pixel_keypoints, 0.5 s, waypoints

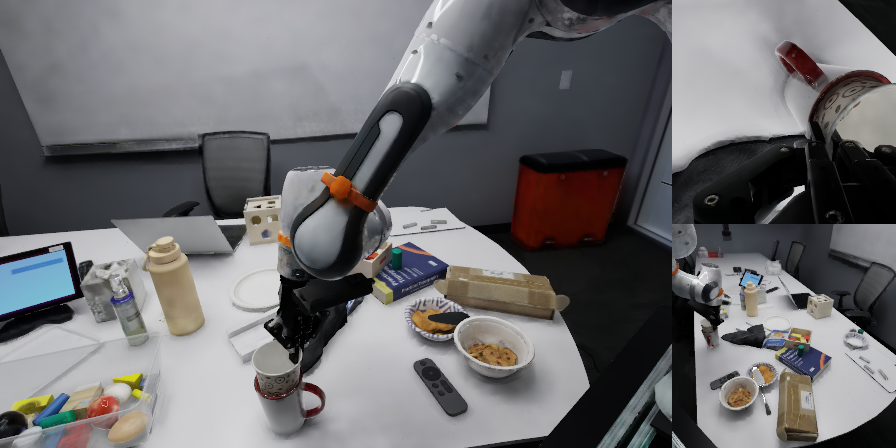R -73 240 646, -10 96 27, -76 11 -65, 6. Camera 615, -7 -91 -42

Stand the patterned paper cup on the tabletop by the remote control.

R458535420462628430451635435
